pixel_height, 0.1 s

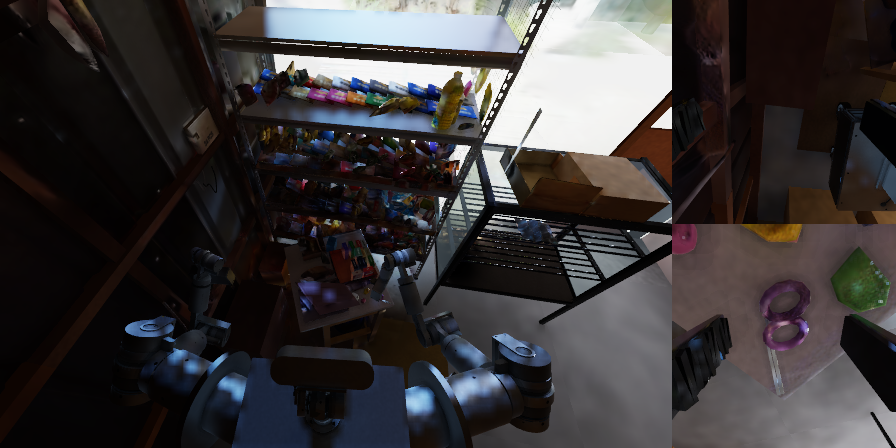R 217 1248 556, 0 100 0, 50 0 87, 67. L -529 1173 550, -1 100 3, 100 1 -6, 96. Camera 1290, 0 79 62, 100 0 0

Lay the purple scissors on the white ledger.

R379293039500501500485
